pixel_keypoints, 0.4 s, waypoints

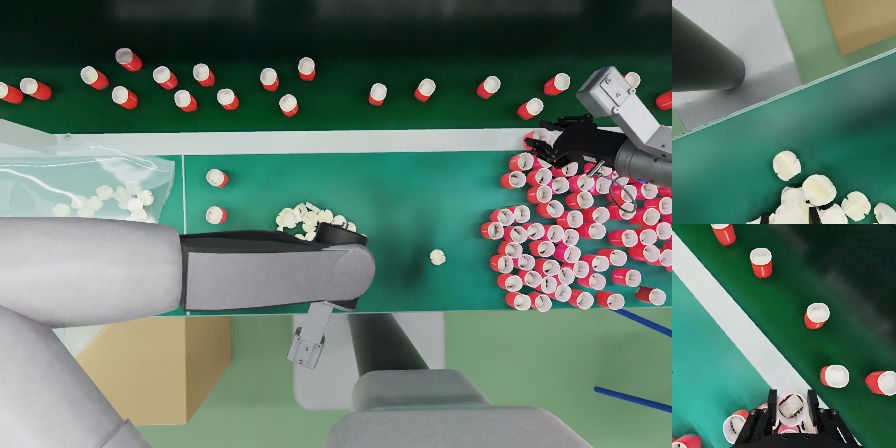R 337 -147 651, -42 -37 83, 67 -74 1, 29. L -3 53 706, -2 0 100, -94 -33 -1, 38. Camera 731, 1 0 -100

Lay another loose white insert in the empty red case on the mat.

R776390500695380500711355500 L500552500488539500509549500
